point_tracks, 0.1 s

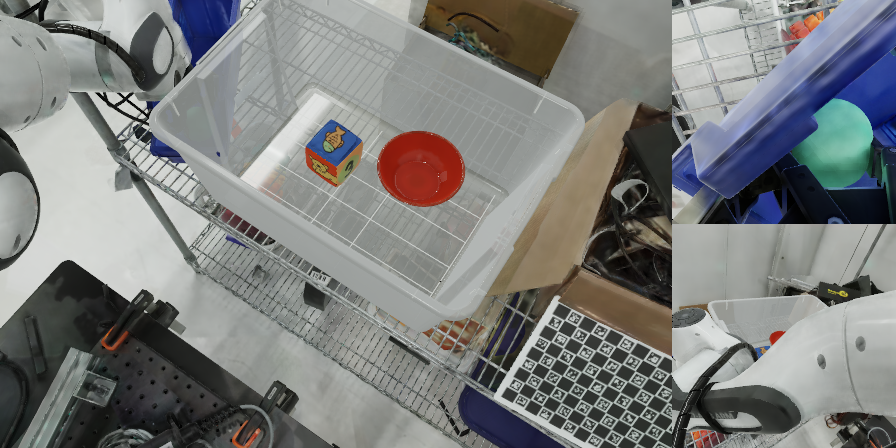R -263 -189 1027, 9 46 89, 70 -66 27, 52. Camera 903, 0 -41 -91
0: (176.7, 82.2, 0.921)
1: (184.3, 137.0, 1.017)
2: (213.0, 114.0, 1.037)

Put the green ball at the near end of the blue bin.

0: (179.8, 84.1, 0.937)
1: (197.8, 131.4, 1.039)
2: (210.1, 121.1, 1.047)
